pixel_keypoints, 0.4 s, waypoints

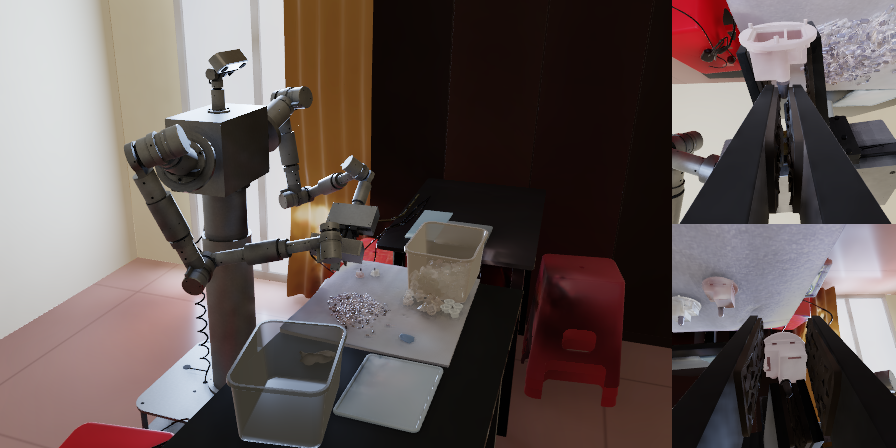R 16 109 1944, 11 33 94, -97 -16 17, 21. L 18 77 1941, -29 77 -56, 93 10 -34, 3. Camera 843, 0 -94 -34

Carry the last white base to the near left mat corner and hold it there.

R501535500510555501500552500 L517493501508539503504538501
